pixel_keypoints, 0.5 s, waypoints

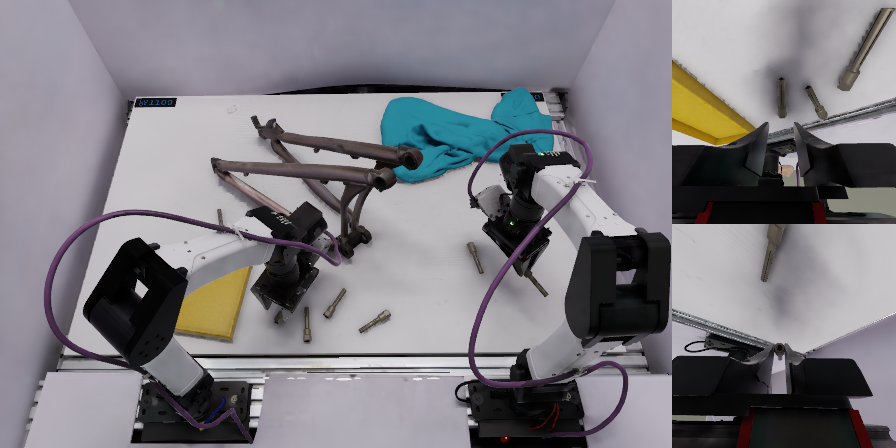R 360 80 939, 7 58 81, 81 -51 29, 17. L -113 165 957, 1 51 86, 86 43 -27, 42. Camera 953, -2 -51 -86

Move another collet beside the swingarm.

R701510500680565503688558497 L438599533459645529431622530
